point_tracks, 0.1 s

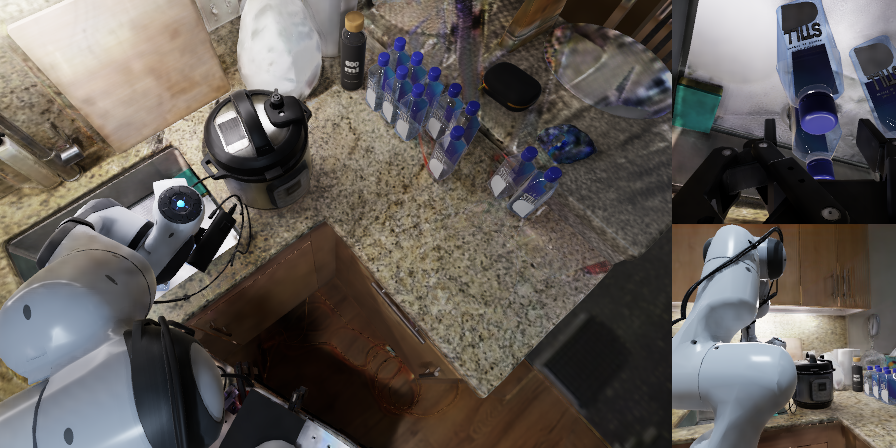R -399 24 924, -41 15 90, -46 82 -35, 60. Camera 1068, 0 -39 -92
0: (177.0, 226.3, 0.816)
1: (185.5, 220.3, 0.938)
2: (165.8, 247.0, 0.910)

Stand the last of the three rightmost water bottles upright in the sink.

0: (174.6, 222.3, 0.736)
1: (184.0, 215.9, 0.858)
2: (162.5, 245.1, 0.830)
